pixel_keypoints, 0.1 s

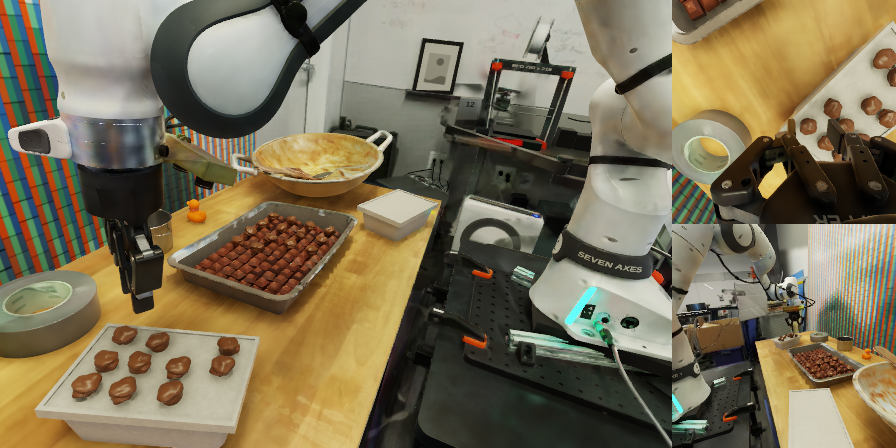R -241 84 448, -13 89 43, 66 40 -63, 37. Camera 417, 11 -89 -44

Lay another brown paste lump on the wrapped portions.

R265483463277604466289639468
